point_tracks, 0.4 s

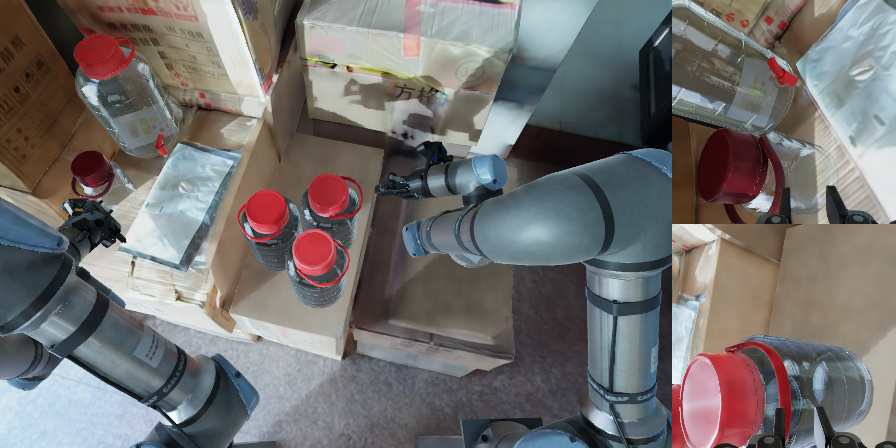R 120 -87 1137, -67 8 74, 72 29 62, 23. L -562 -36 1054, -9 -44 89, 55 72 41, 28. Camera 1832, -2 -43 -90
0: (419.6, 184.1, 1.048)
1: (376.8, 187.8, 1.123)
2: (387.6, 193.4, 1.150)
10: (81.6, 232.1, 0.947)
11: (110.7, 216.4, 1.064)
12: (95.3, 201.8, 1.044)

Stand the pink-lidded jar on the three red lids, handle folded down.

0: (474.8, 232.8, 1.029)
1: (431.7, 212.5, 1.101)
2: (437.5, 224.7, 1.131)
10: (81.6, 232.0, 0.947)
11: (110.7, 216.4, 1.064)
12: (95.2, 201.7, 1.044)
